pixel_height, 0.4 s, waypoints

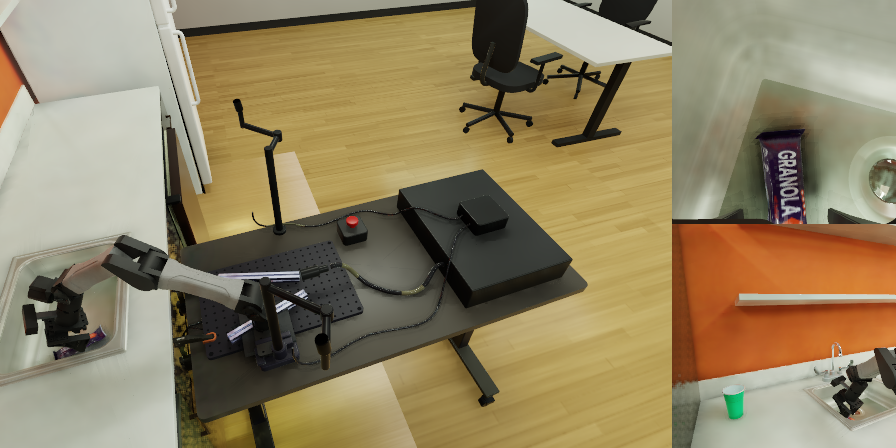R -763 1086 623, -39 87 -30, -58 2 82, 73. Camera 1117, 0 70 72, 100 0 0

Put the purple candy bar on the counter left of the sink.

R082343013501504499501
